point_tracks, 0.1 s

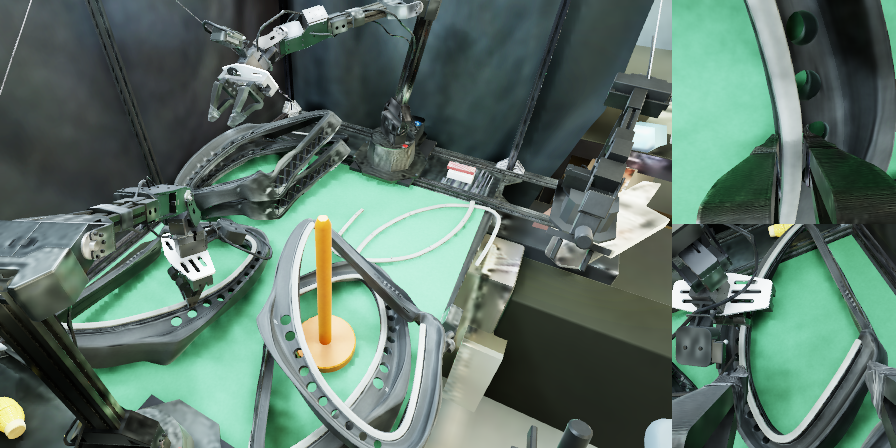R -226 -209 836, -53 80 -27, -73 -28 63, 60. L -278 143 797, -5 83 55, 62 46 -64, 11. Camera 723, 1 -73 -68
0: (257.7, 76.8, 0.868)
1: (234.2, 121.9, 0.811)
2: (211.9, 117.1, 0.861)
10: (180.0, 248.9, 0.731)
11: (193.3, 304.1, 0.787)
12: (186.8, 294.7, 0.807)

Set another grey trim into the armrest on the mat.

0: (256.1, 79.0, 0.868)
1: (227.1, 123.5, 0.826)
2: (216.2, 121.2, 0.851)
10: (179.9, 249.0, 0.731)
11: (192.0, 302.4, 0.791)
12: (187.9, 296.4, 0.803)
